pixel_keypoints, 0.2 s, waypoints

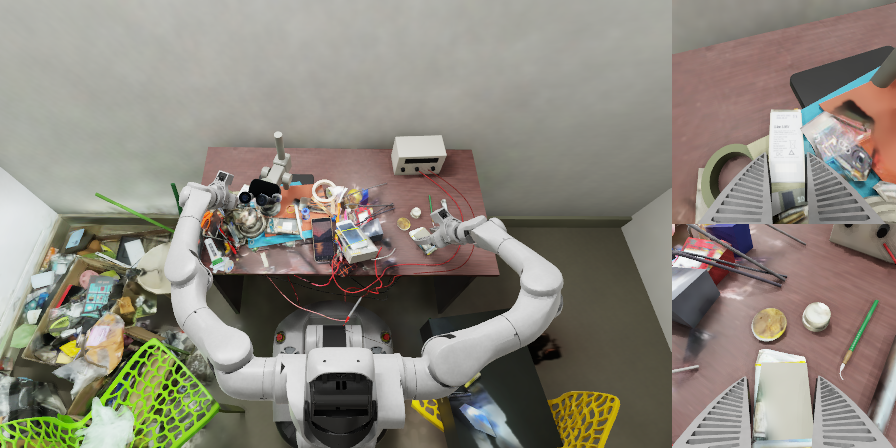R 348 48 1524, -29 8 95, 82 -50 29, 75. L -390 -103 1572, 18 -4 98, 94 32 -16, 41. Camera 1388, 2 -48 -88

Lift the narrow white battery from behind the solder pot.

R605516500578528499598508501 L385456484404461486394455484
